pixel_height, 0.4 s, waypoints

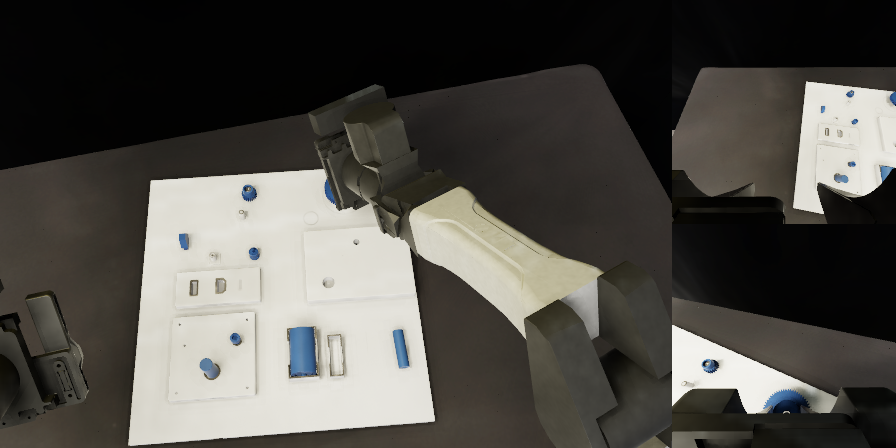R 10 699 420, -37 63 69, 88 0 47, 30. L -291 544 121, -18 70 69, 97 1 24, 74. Camera 754, 0 89 45, 100 1 0

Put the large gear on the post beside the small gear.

R311169104508492505470 L036367210500500500501
